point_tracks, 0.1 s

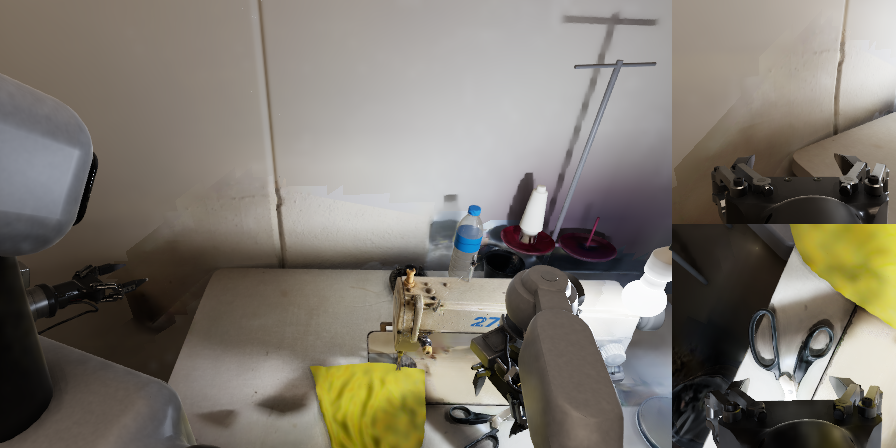R 293 353 778, -1 82 57, -42 -52 75, 88. L -467 112 967, 58 -21 79, 80 32 -50, 88. Camera 779, 0 -82 -57
0: (509.4, 374.0, 0.710)
1: (514.6, 440.2, 0.738)
2: (474.2, 390.2, 0.818)
10: (78.7, 289.9, 0.872)
11: (147.3, 281.6, 0.940)
12: (121.1, 264.0, 0.994)

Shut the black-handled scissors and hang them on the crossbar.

0: (507.3, 378.9, 0.715)
1: (513.3, 444.0, 0.744)
2: (472.8, 394.3, 0.824)
